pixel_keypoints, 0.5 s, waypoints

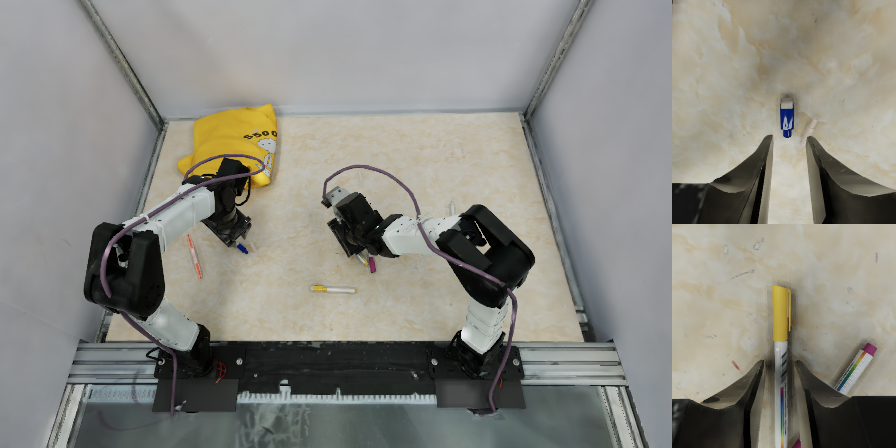R 30 45 1040, -36 -4 93, 78 -55 28, 23. L -251 36 1019, -20 28 94, 66 -67 34, 24. Camera 941, -5 -50 -86

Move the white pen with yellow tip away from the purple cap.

R533531495510528499516522493 L400502500409510501394531499
